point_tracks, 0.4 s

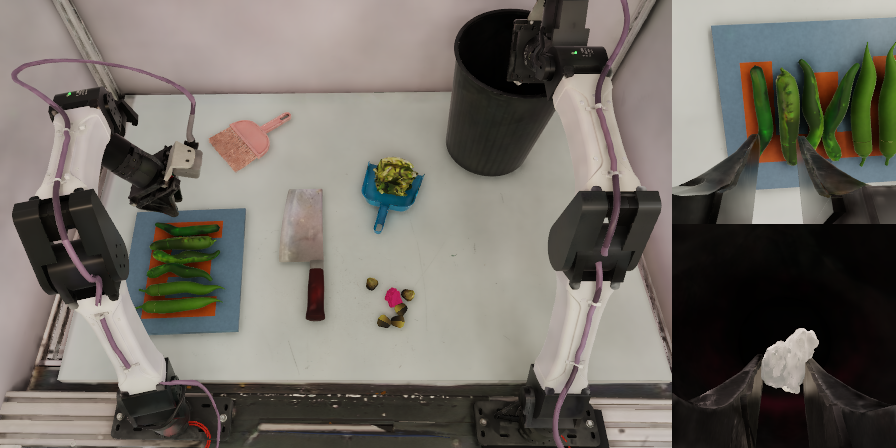R 336 -287 979, 3 -42 91, 100 2 -2, 27. L -292 -38 981, 59 43 69, -1 85 -52, 26. Camera 968, -2 -51 -86
0: (541.3, 78.3, 0.870)
1: (507.4, 66.6, 0.979)
2: (533.6, 66.9, 0.978)
10: (118.9, 170.8, 0.898)
11: (173.7, 213.9, 0.969)
12: (177.9, 193.1, 0.992)

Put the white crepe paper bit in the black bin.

0: (543.2, 73.4, 0.868)
1: (512.7, 58.2, 0.974)
2: (533.2, 58.3, 0.973)
10: (119.0, 170.9, 0.898)
11: (173.8, 214.0, 0.969)
12: (178.0, 193.0, 0.992)
